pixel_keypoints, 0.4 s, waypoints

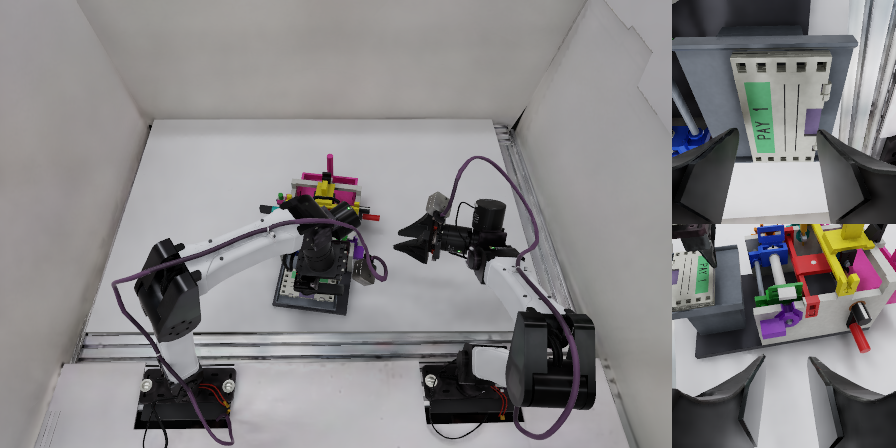R 145 33 903, -94 -16 31, 30 -81 51, 32. L -54 118 894, 13 54 83, -14 84 -53, 65. Camera 946, 0 -53 -85

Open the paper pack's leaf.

R620536500562539498567506502 L466544515473612513480556515
